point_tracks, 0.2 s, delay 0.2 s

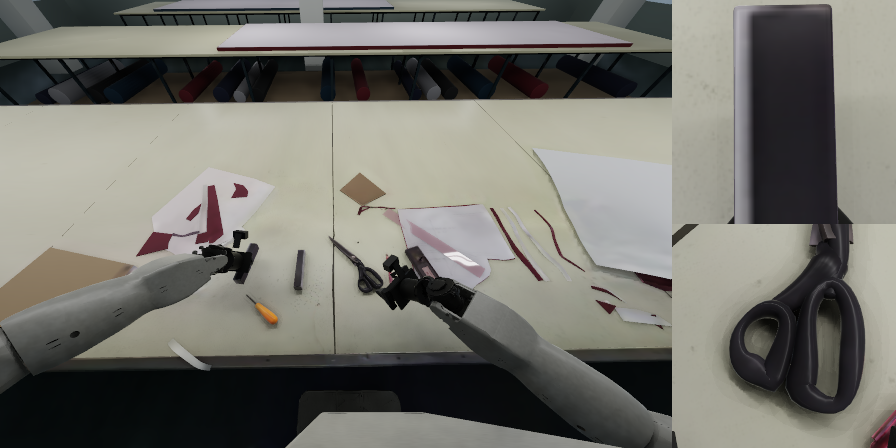R 161 192 687, -45 11 89, 72 -55 43, 75. L -327 141 795, 6 21 98, 99 10 -8, 29. Base. Head 0 51. Camera 772, 0 -63 -78
0: (415.7, 290.4, 0.581)
1: (377.0, 294.5, 0.667)
2: (395.5, 274.7, 0.708)
10: (229.8, 260.8, 0.678)
11: (253.7, 262.9, 0.794)
12: (240.9, 261.4, 0.797)
base: (0.000, 0.000, 0.000)
head: (0.000, 0.892)

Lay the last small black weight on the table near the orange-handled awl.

0: (415.7, 290.3, 0.581)
1: (377.1, 294.5, 0.667)
2: (395.5, 274.6, 0.708)
10: (246.7, 267.6, 0.701)
11: (262.6, 267.7, 0.818)
12: (257.4, 267.8, 0.818)
